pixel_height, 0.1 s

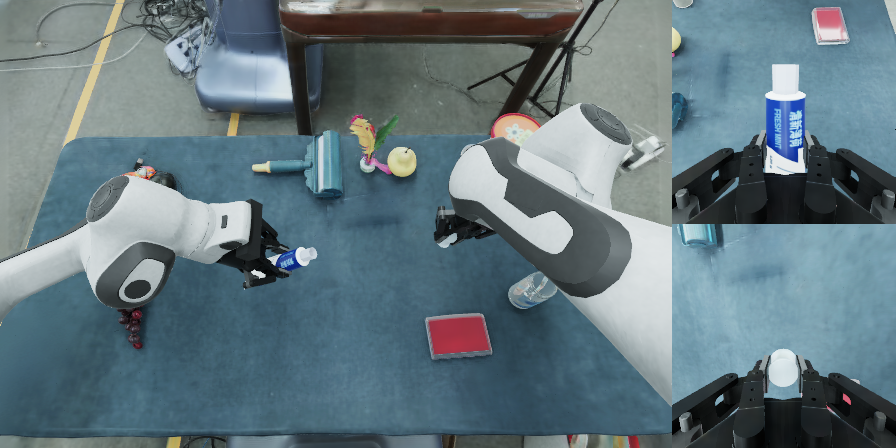R 213 662 274, -29 96 -3, 96 29 -2, 25. L -101 697 235, 58 81 1, 3 0 -100, 33. Camera 856, 0 91 41, 100 0 0

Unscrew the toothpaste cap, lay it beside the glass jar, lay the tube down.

R486232164503499479475 L309260120500499539468
